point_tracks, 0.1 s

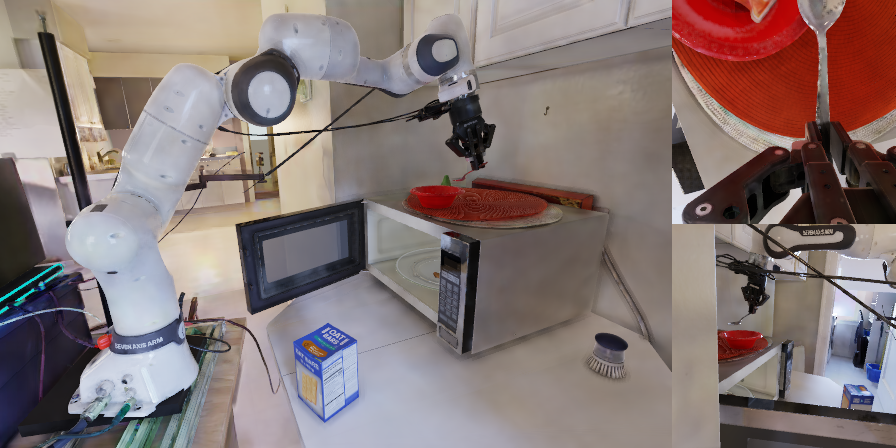R 357 -150 826, 32 92 21, 92 -36 17, 14. Camera 537, -4 -96 -27
0: (466.5, 117.3, 0.801)
1: (472.1, 166.7, 0.823)
2: (483.4, 162.4, 0.829)

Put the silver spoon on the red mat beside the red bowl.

0: (484.9, 127.7, 0.783)
1: (487.3, 176.3, 0.825)
2: (495.2, 173.9, 0.824)
